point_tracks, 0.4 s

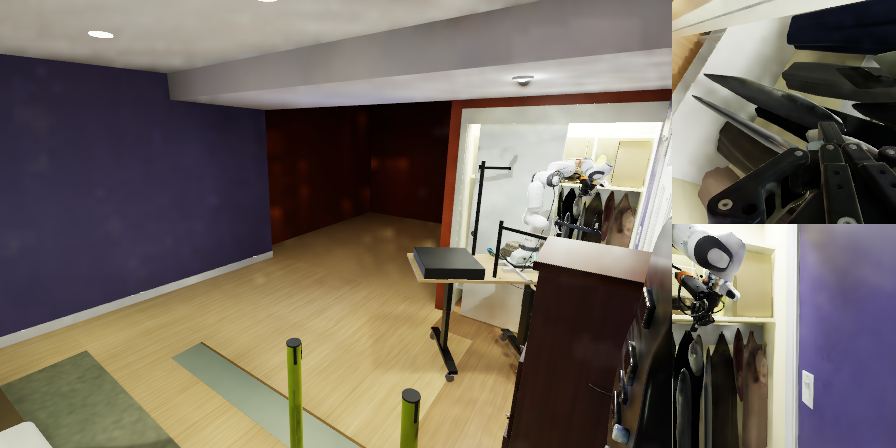R 2025 -228 2842, -7 64 76, 1 -76 64, 0. Camera 1067, 0 -96 -26
0: (590.3, 185.8, 2.751)
1: (581.7, 197.3, 2.836)
2: (580.6, 195.5, 2.849)

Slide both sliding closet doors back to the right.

0: (585.6, 191.6, 2.754)
1: (578.5, 204.5, 2.821)
2: (577.1, 203.1, 2.836)
